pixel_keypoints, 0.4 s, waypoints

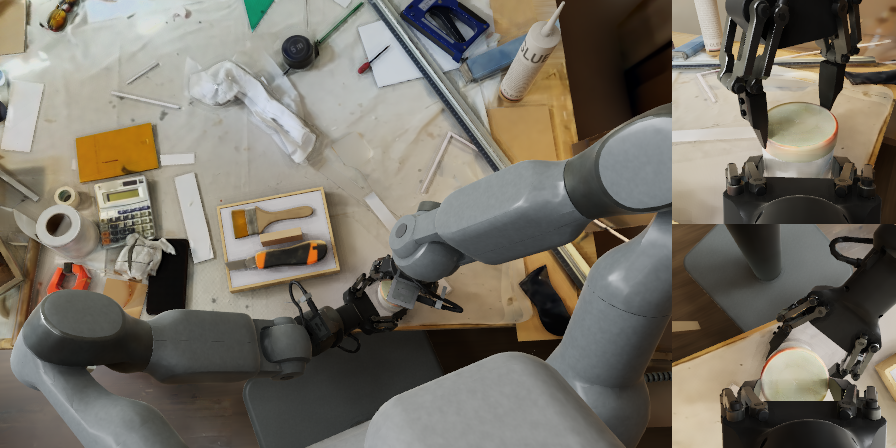R 119 115 1135, -1 28 96, -94 -32 9, 75. L 122 128 1183, 75 -31 59, 52 82 -24, 71. Camera 1193, 0 -28 -96

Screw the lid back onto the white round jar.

R571574507578601508551586505 L518635500569615504556582496
